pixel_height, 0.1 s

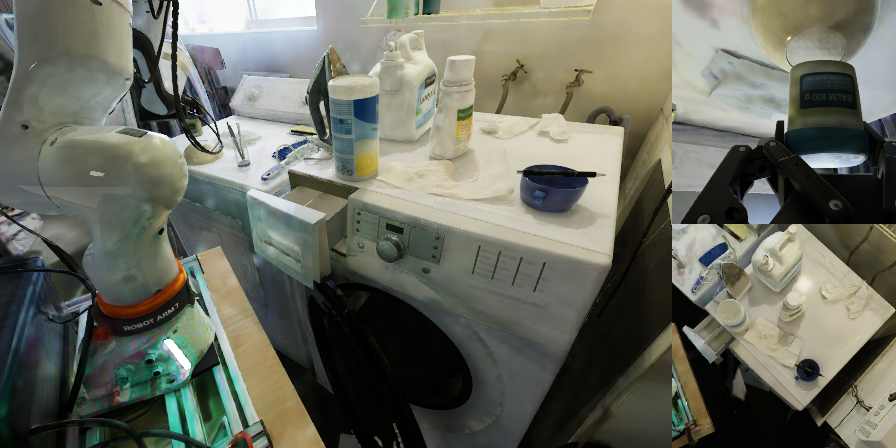R -511 293 1111, 4 74 67, -100 0 6, 63. Camera 354, -4 57 82, 100 8 0

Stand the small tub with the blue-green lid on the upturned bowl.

R193119060500500500460
